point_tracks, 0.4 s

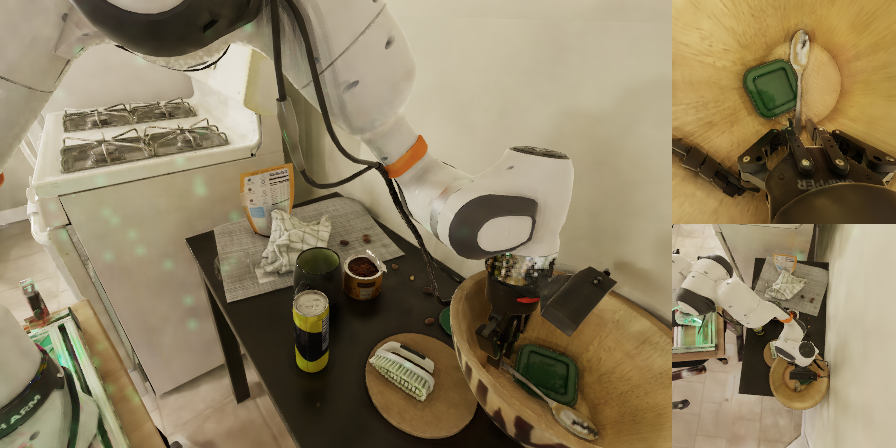R 277 221 556, 7 91 42, -81 30 -51, 30. Camera 522, 2 -84 -54
0: (511.2, 297.0, 0.506)
1: (508.3, 347.8, 0.568)
2: (492.0, 362.5, 0.543)

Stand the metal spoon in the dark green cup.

0: (512.5, 298.7, 0.508)
1: (509.3, 348.7, 0.571)
2: (493.1, 363.4, 0.546)
